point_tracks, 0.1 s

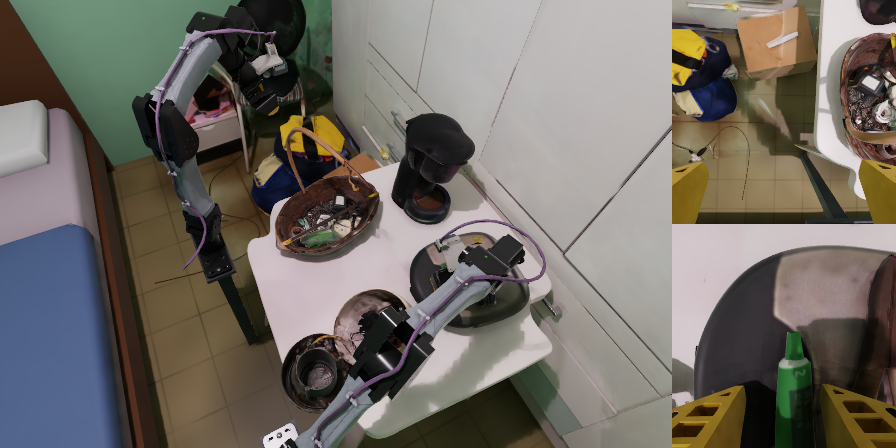R 269 128 959, -10 10 99, 93 -34 13, 43. L -184 -331 1062, 41 37 83, 46 70 -54, 93. Camera 959, 0 -59 -81
0: (470.4, 279.7, 0.840)
1: (436.8, 282.3, 0.955)
2: (460.3, 273.0, 0.963)
10: (238.7, 67.3, 0.962)
11: (274.6, 110.6, 1.031)
12: (258.8, 87.9, 1.092)

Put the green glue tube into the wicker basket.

0: (470.1, 280.2, 0.850)
1: (438.3, 281.7, 0.966)
2: (461.6, 272.7, 0.972)
